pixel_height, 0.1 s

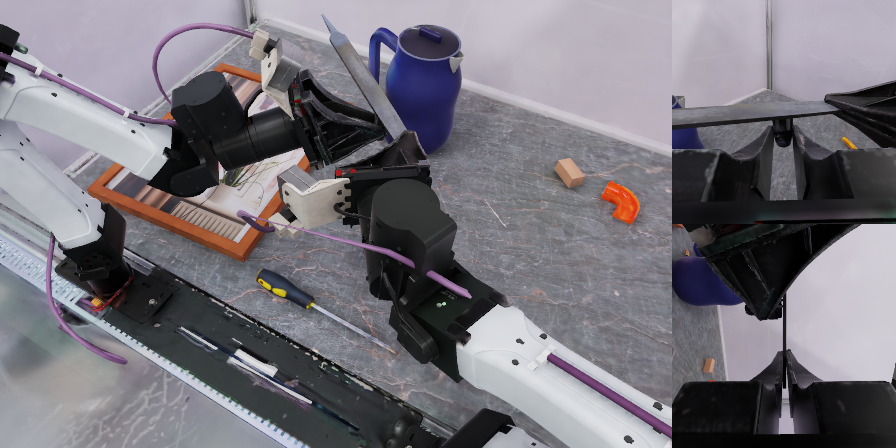R 79 415 451, -8 -1 100, -1 -100 -1, 4. L 48 432 504, 95 -28 14, 12 -7 -99, 19. Camera 716, 0 78 62, 100 0 0

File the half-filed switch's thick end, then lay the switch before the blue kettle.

R402142301499499500496 L364101287499487498481
